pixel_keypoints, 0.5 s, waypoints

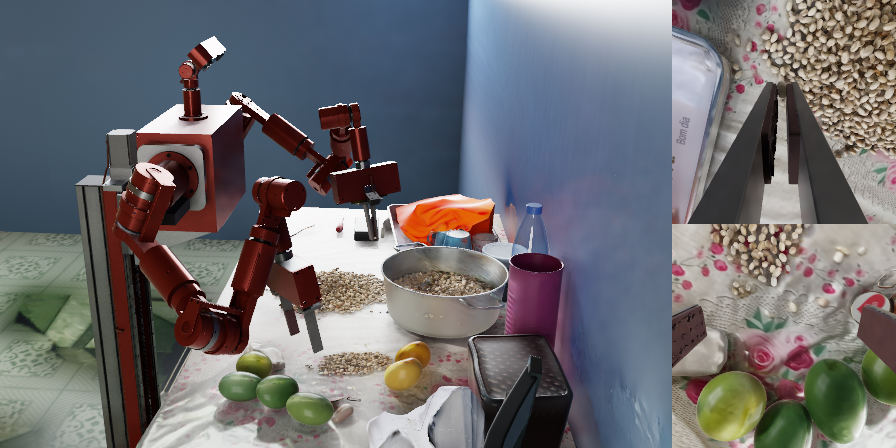R -60 218 1536, 22 92 33, 47 19 -86, 94. L 93 25 1976, 16 97 19, -94 21 -28, 5. Camera 826, 0 -94 -34

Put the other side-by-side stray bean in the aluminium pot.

R455585500457654500483682500 L553457456568530442574527441
